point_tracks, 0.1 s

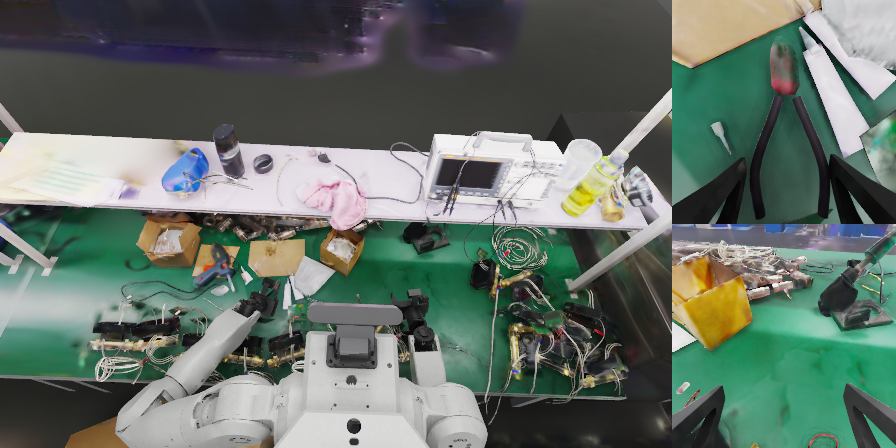R 255 262 1393, -14 -55 82, 99 -10 10, 89. L -271 312 1517, 18 4 98, 93 33 -18, 61. Camera 1502, 3 -54 -84
0: (414.9, 319.0, 1.294)
1: (390.4, 296.2, 1.387)
2: (419.0, 292.8, 1.399)
10: (257.5, 306.3, 1.399)
11: (277.9, 304.8, 1.510)
12: (260.1, 297.5, 1.524)

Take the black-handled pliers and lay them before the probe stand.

0: (415.3, 315.3, 1.297)
1: (387.1, 297.2, 1.387)
2: (414.3, 289.0, 1.406)
10: (262.7, 304.0, 1.390)
11: (280.2, 302.6, 1.500)
12: (272.1, 297.7, 1.510)
